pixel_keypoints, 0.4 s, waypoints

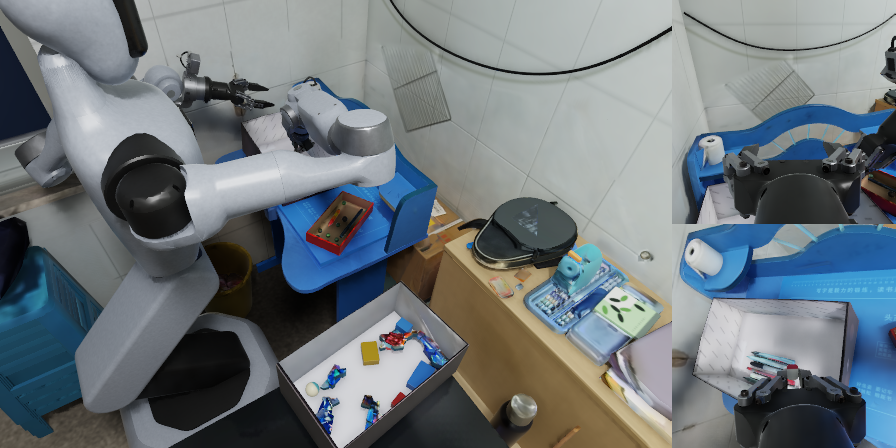R -116 -224 1336, -14 21 97, 62 78 -8, 16. L -195 -374 1302, 91 0 40, 29 69 -66, 90. Camera 992, 0 -69 -73

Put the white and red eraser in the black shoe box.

R452387567448400561452411563
